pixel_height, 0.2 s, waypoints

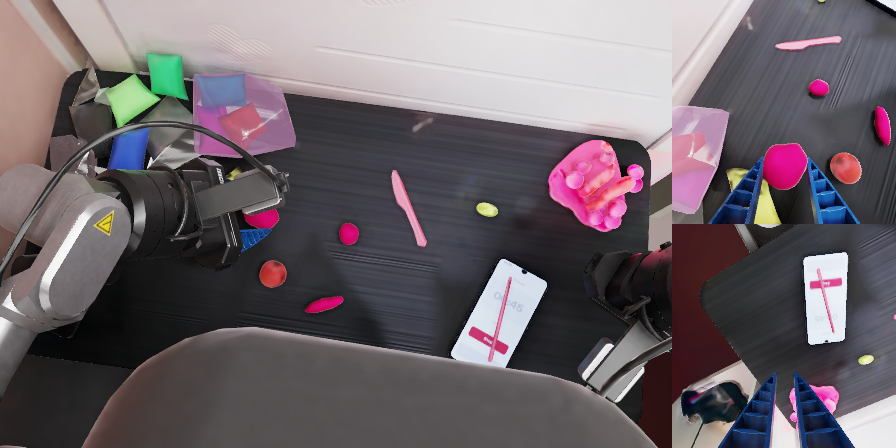R 295 809 85, -3 100 2, -82 -4 58, 16. L -95 882 198, 55 81 21, 28 6 -96, 39. Camera 941, 0 98 21, 100 0 0

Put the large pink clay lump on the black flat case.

R612303132500500500501 L233220060500490500461
